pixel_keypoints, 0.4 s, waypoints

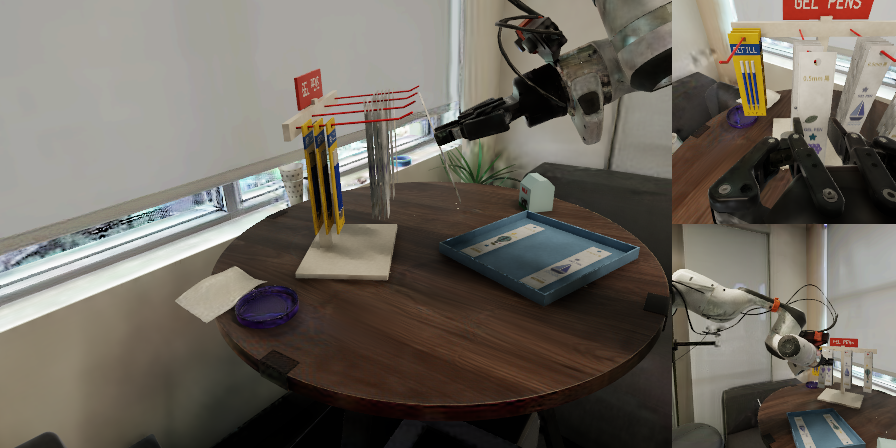R 164 -137 680, -89 32 34, 20 -40 90, 32. Camera 386, -9 -91 -39

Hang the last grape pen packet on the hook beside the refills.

R683321503603372524603367481
